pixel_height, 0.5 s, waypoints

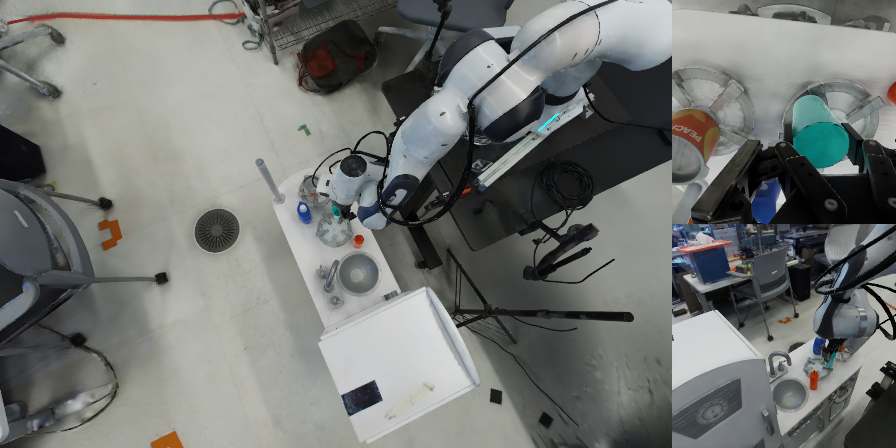R 11 1168 338, -10 99 -7, 51 -1 -86, 48. Camera 1256, 0 97 24, 100 0 0

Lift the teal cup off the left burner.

R344198084500499501460
